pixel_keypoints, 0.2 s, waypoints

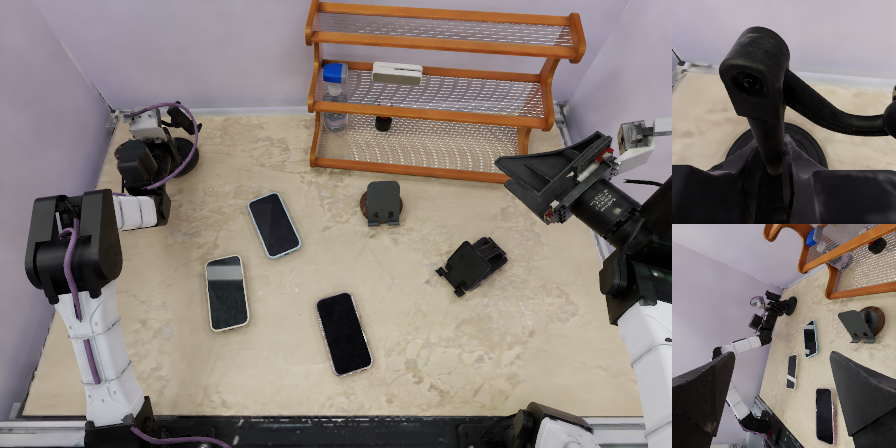R 248 -73 586, -56 -68 48, 47 22 86, 92. L -389 -192 968, -12 -78 61, 99 -12 4, 16. Camera 802, -2 -48 -88

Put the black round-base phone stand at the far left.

R747509500671401500679440500 L325432499336377499328378500
